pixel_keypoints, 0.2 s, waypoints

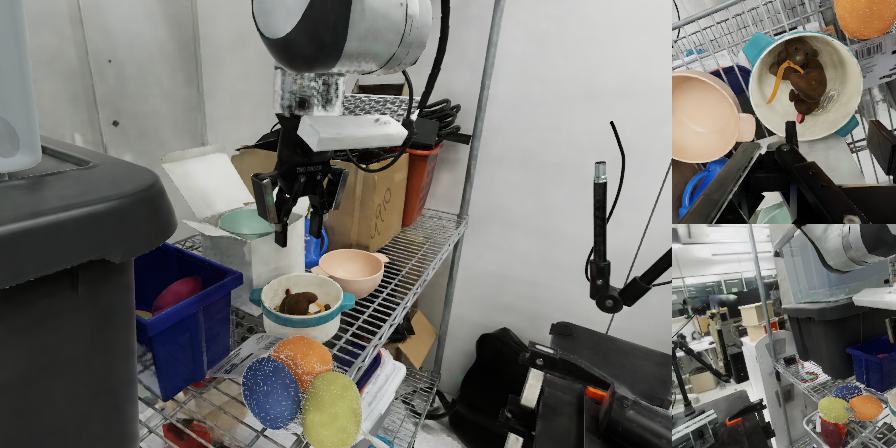R -53 16 535, -11 91 39, -76 18 -63, 56. Camera 371, 4 -93 -37

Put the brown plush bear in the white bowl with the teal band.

R470394504488508509442527506
